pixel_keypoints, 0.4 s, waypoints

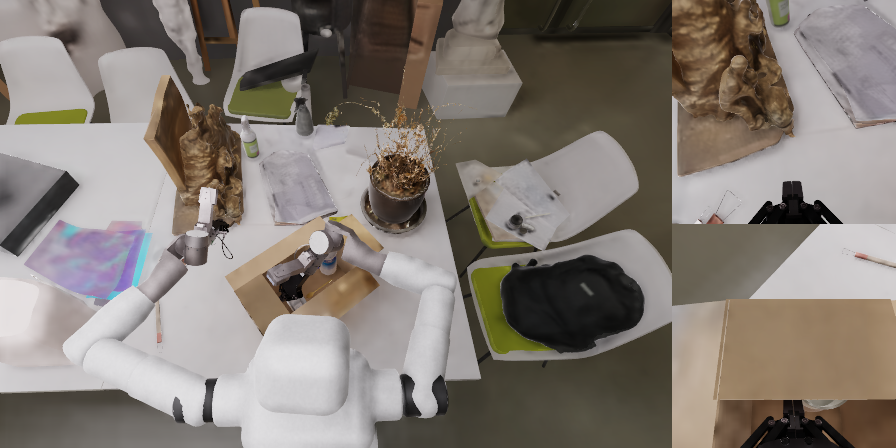R -168 233 1156, -54 73 42, -61 -69 40, 0. L -390 -8 1258, -1 -28 96, 99 13 5, 0. Camera 1305, 1 -52 -86

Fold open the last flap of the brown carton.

R459576472441620473438612473 L374512500388497500382496500
